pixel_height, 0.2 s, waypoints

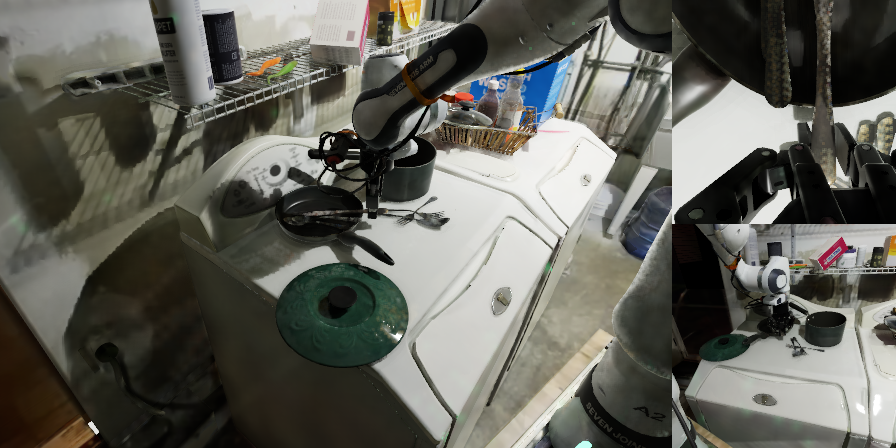R 93 502 755, 1 100 0, 18 0 98, 19. Camera 541, 1 58 81, 100 -1 0

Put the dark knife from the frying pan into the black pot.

R373207050500500500481
